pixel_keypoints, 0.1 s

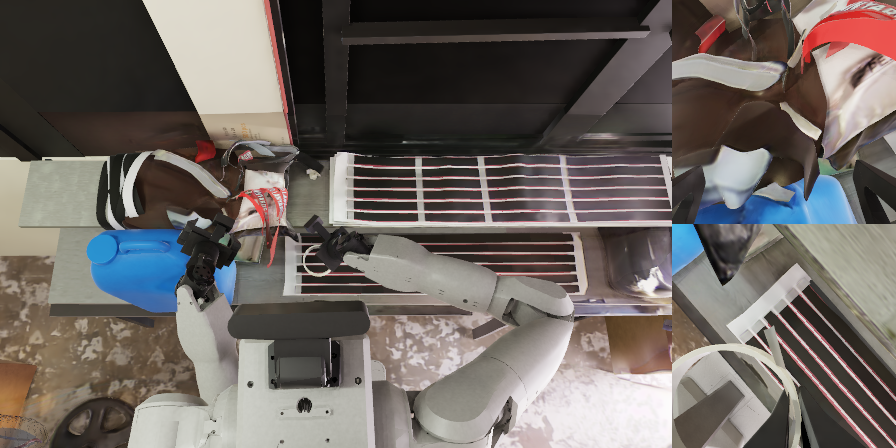R -26 68 1318, -34 5 94, 66 -70 27, 6. L -299 14 1180, -3 -53 85, 85 44 30, 89. Camera 1580, 0 -33 -94

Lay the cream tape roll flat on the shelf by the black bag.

R505505487488509490493503488
